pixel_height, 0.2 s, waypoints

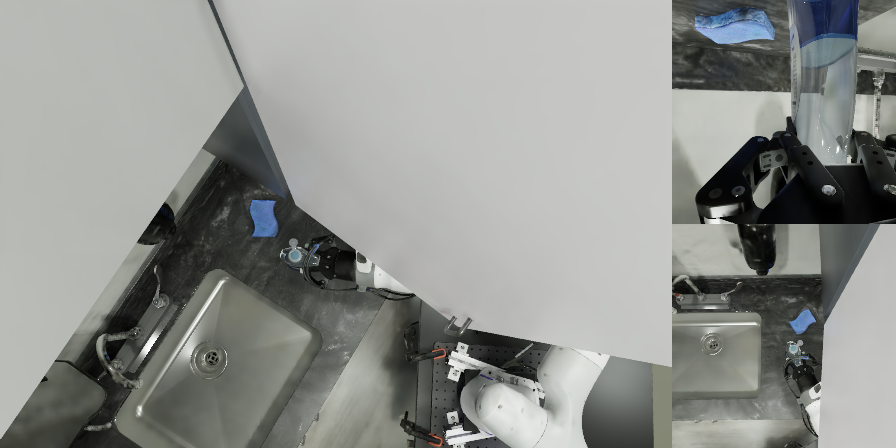R -100 1258 119, -94 29 18, -18 1 -98, 43. Camera 1410, 0 99 16, 100 0 0

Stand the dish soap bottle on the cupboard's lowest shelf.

R320252194499519500460
